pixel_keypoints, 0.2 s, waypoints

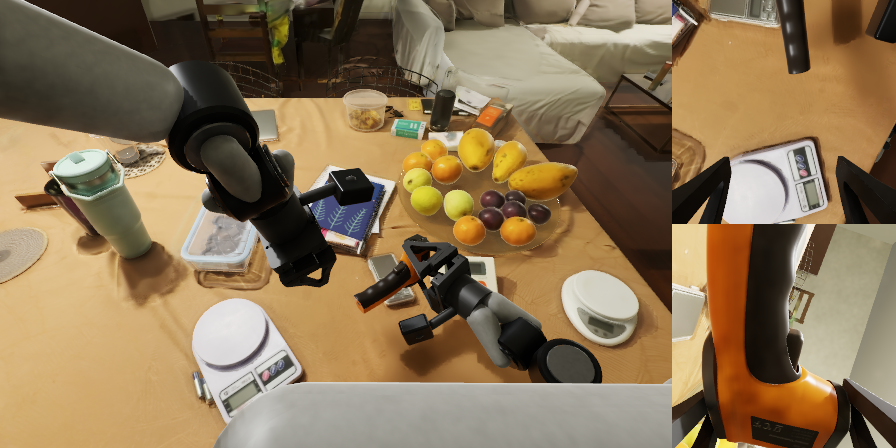R 134 61 568, -55 -43 72, -37 -64 -67, 72. L -33 50 451, 29 57 77, 39 66 -64, 66. Base. Camera 591, 0 -70 -71

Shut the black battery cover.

R632611501577566480570540530 L425475488476597485455519496 B500500500
